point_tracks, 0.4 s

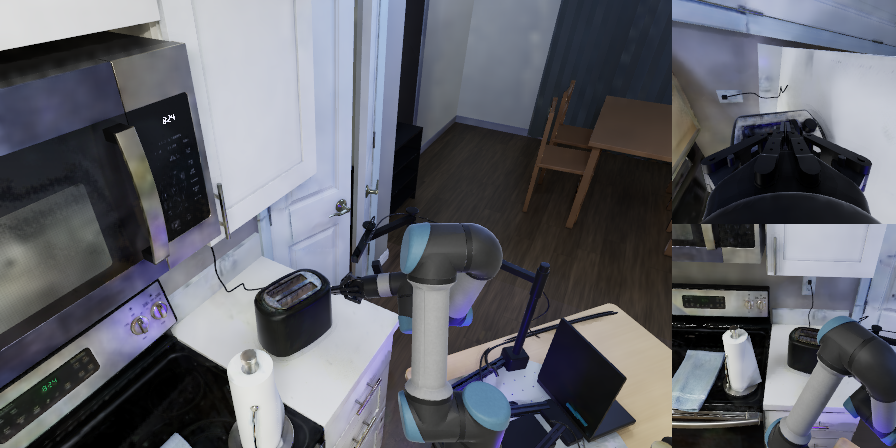R -1 223 1486, -93 15 33, 30 82 48, 1. Camera 1121, 0 -83 -56
0: (369.8, 286.6, 1.446)
1: (334.6, 287.9, 1.481)
2: (336.5, 292.7, 1.491)

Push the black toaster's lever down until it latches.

0: (397.4, 278.1, 1.406)
1: (358.5, 273.8, 1.429)
2: (364.5, 290.2, 1.463)
